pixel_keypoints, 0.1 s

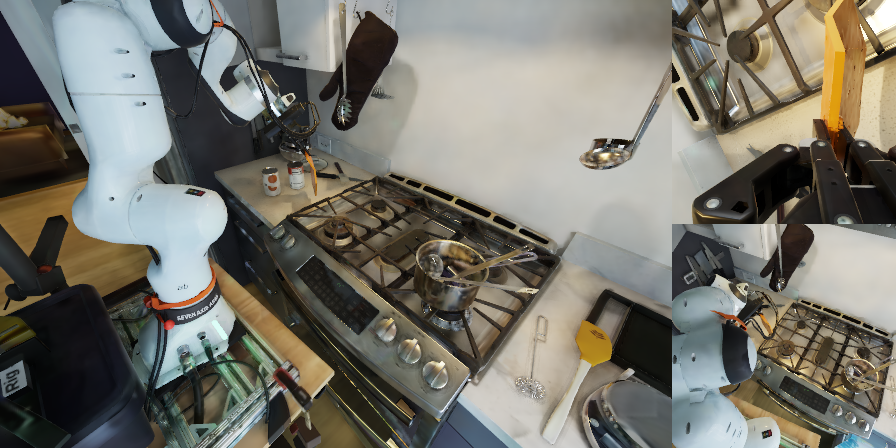R -111 -268 1032, 53 64 56, -84 51 20, 10. Camera 630, -1 -81 -59

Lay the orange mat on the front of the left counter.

R451362563470396567467399563
